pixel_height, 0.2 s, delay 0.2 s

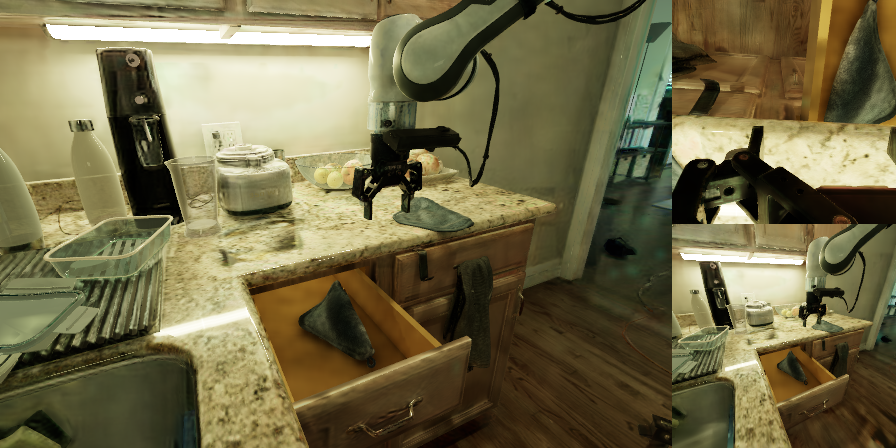R 96 233 634, -2 100 -1, -89 -2 -46, 88. Camera 314, -1 36 93, 100 3 0

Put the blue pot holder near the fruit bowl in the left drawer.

R420195091499511503499
